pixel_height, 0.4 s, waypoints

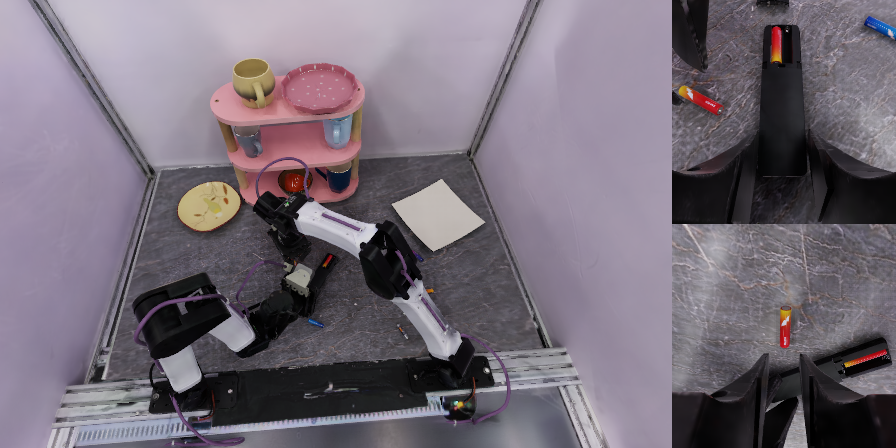R -122 869 488, -15 96 22, 84 1 54, 24. L -79 900 415, 46 32 82, 87 0 -49, 38. Camera 925, -1 82 57, 100 1 0

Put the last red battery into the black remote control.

R296261048497500498501 L311289022498502502462
